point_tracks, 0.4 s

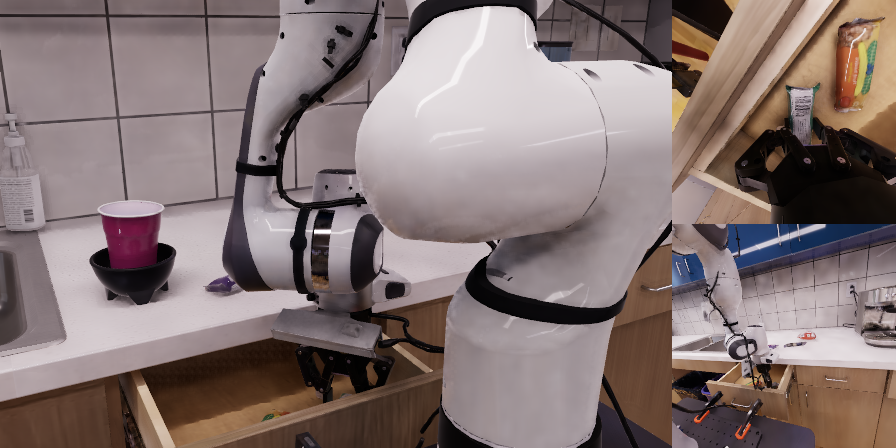R 12 263 899, 1 96 29, -93 -10 35, 46. Camera 568, 0 -96 -29
0: (344.1, 333.4, 0.864)
1: (366.6, 415.6, 0.887)
2: (322.6, 406.2, 0.910)

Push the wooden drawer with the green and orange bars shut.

0: (344.2, 332.1, 0.863)
1: (371.7, 415.5, 0.884)
2: (317.7, 403.9, 0.912)
